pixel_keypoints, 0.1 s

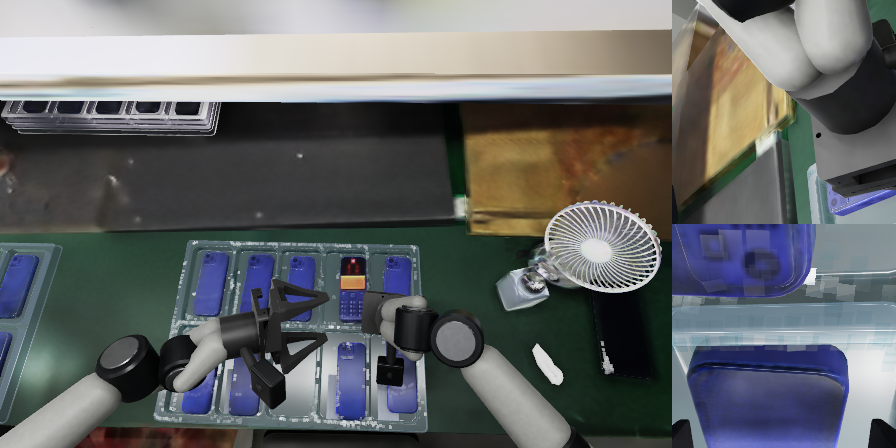R 105 156 729, 13 9 99, -99 -7 14, 57. L -23 135 566, 94 -12 31, -5 87 49, 73. Camera 772, -3 -39 -92

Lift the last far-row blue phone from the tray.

R578630444583626461543615448 L417630524486649562505583554
